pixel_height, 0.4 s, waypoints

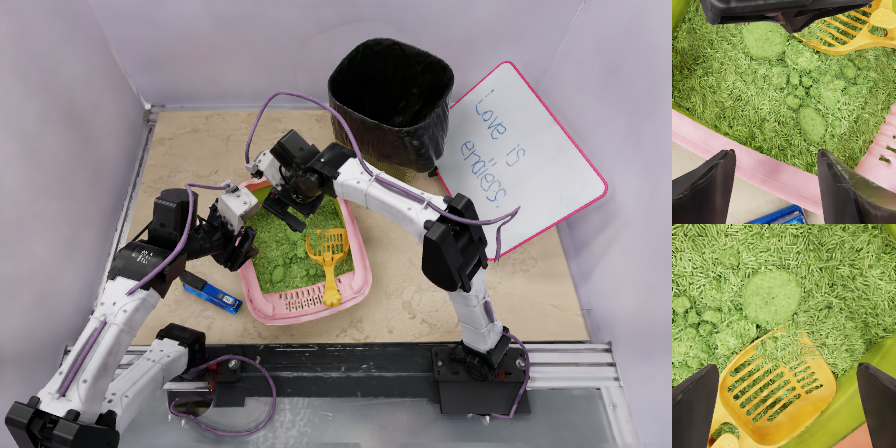R -79 806 474, -39 88 25, 45 -5 89, 78. L -181 754 374, 58 61 54, 68 1 -74, 51. Camera 946, 0 88 48, 100 0 0

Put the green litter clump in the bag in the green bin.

R298218111496491505499 L249241192500503498499
